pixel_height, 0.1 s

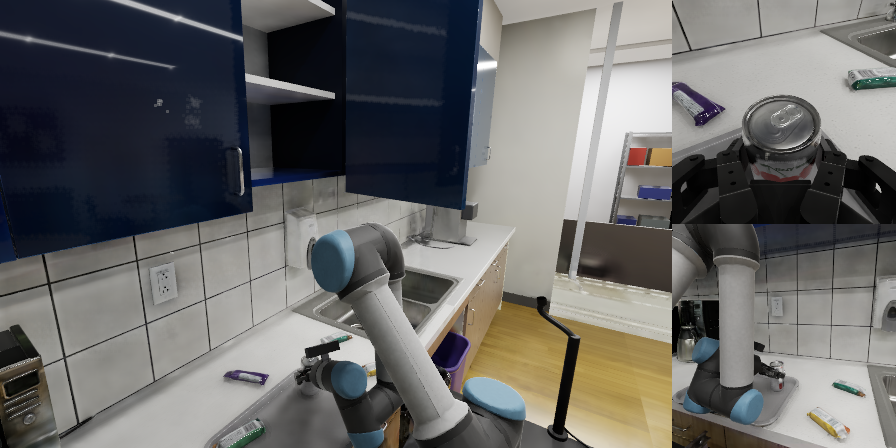R -77 656 879, -39 50 77, 90 0 44, 54. Camera 727, 0 23 97, 100 0 0

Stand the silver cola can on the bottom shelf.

R310370075500500500460
